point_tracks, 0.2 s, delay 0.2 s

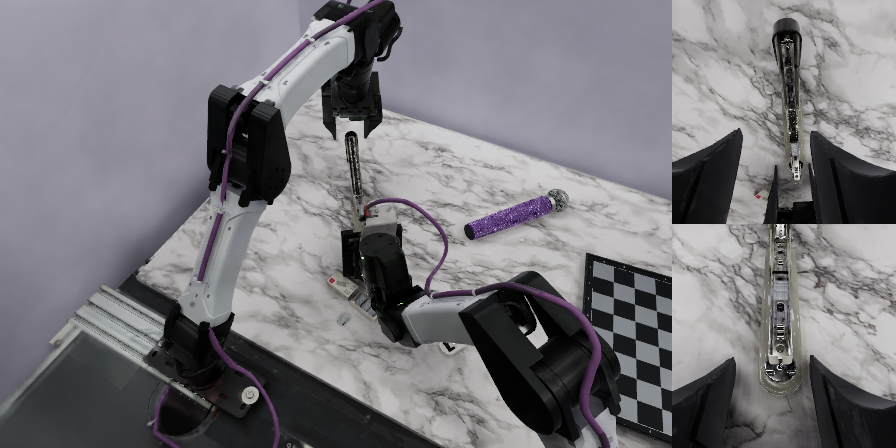R 60 44 856, -13 -55 82, 99 -12 7, 59. L 28 -185 846, -3 23 97, 100 -5 4, 55. Camera 726, -1 -61 -79
0: (378.6, 287.0, 0.757)
1: (346.2, 248.9, 0.853)
2: (385.5, 243.8, 0.859)
10: (354.5, 98.6, 0.729)
11: (369.2, 129.2, 0.848)
12: (331.0, 130.7, 0.845)

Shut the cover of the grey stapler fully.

0: (380.3, 287.1, 0.761)
1: (348.1, 249.5, 0.858)
2: (387.7, 244.8, 0.863)
10: (354.5, 98.6, 0.729)
11: (369.2, 129.2, 0.848)
12: (330.8, 130.7, 0.845)
